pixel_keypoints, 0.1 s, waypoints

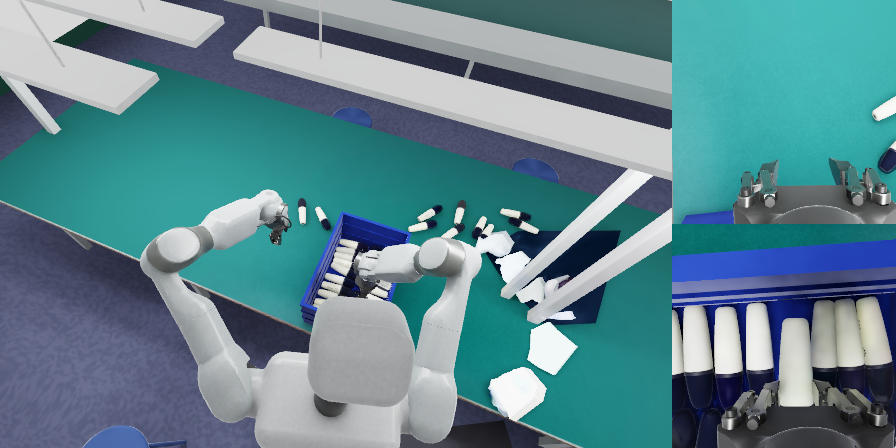R 109 305 1418, -3 54 84, -39 77 -50, 34. L -207 51 1370, -2 37 93, 35 -87 36, 57. Camera 1444, 3 -55 -83

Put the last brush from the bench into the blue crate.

R530597507528608504526621508 L441502501450504502441534499
